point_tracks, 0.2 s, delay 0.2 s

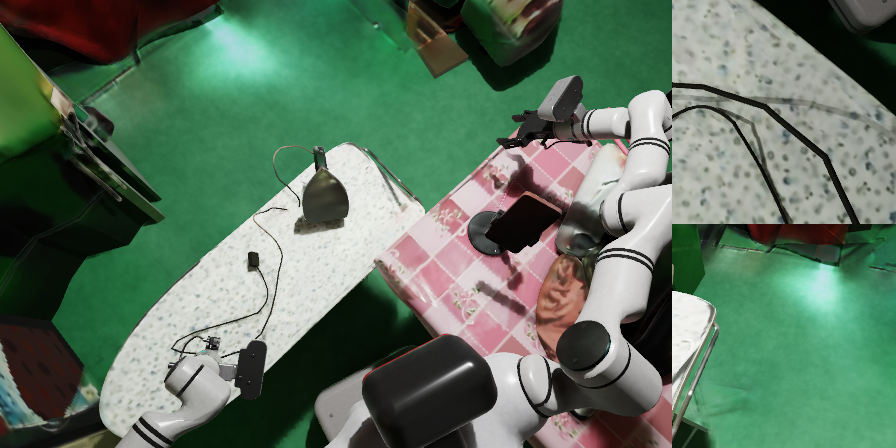R 400 -214 1129, -45 -12 88, 57 -80 19, 64. L -255 272 1023, -16 14 98, -14 98 -16, 3. Camera 1211, 0 -27 -96
0: (555.8, 127.2, 1.024)
1: (501.9, 144.2, 1.122)
2: (520.6, 116.0, 1.137)
10: (207.3, 364.0, 0.905)
11: (211.7, 361.5, 1.021)
12: (213.7, 350.2, 1.024)

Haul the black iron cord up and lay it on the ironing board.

10: (202.1, 383.4, 0.976)
11: (202.2, 379.8, 1.088)
12: (202.6, 370.4, 1.092)
